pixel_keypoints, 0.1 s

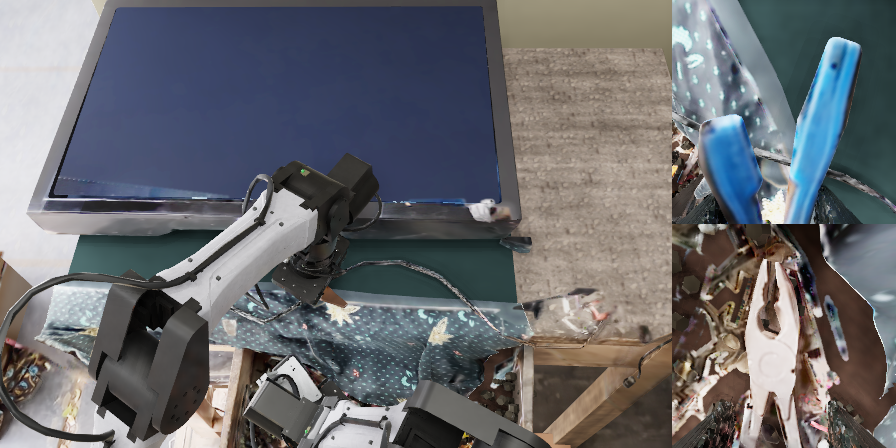R -26 281 972, -3 5 100, 75 -66 6, 46. L -40 87 912, -9 46 88, 49 -75 44, 41. Camera 873, -5 -51 -86

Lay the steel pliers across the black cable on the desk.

R479800518460792515494746516 L490546506483584497477601516
